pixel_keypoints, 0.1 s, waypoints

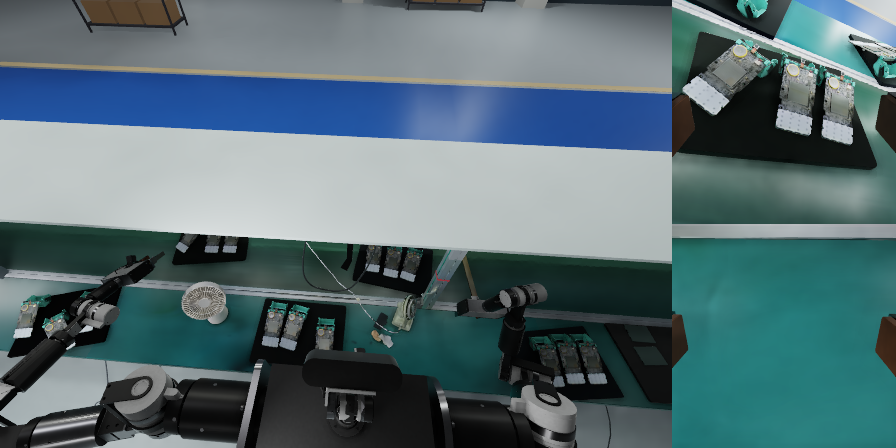R 515 357 1122, -1 46 89, 100 8 -3, 74. L -722 130 1132, 19 -43 88, 92 -23 -31, 74. Camera 1195, 1 -63 -78

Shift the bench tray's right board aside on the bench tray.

L309577475344545460329547474
